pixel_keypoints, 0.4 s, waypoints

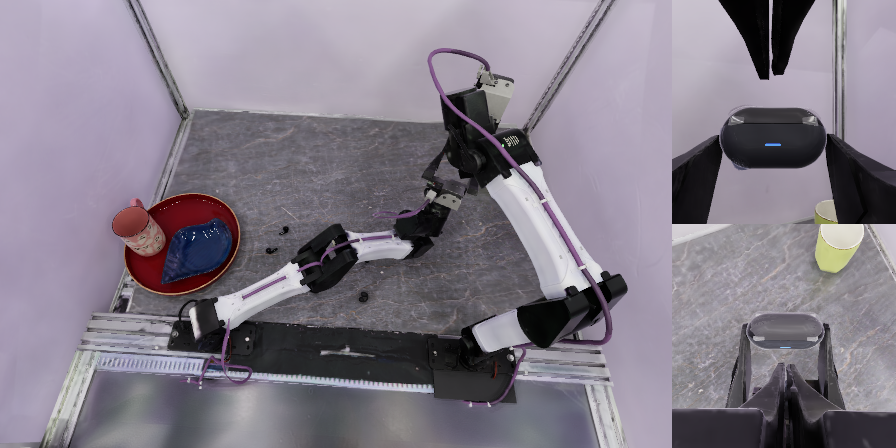R 270 -167 778, 37 -43 82, 90 38 -21, 0. L 284 -162 843, 31 -89 -35, 90 39 -21, 68. Camera 919, 1 -50 -87

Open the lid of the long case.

R623405500625378500634382500 L604463494636395497615384488
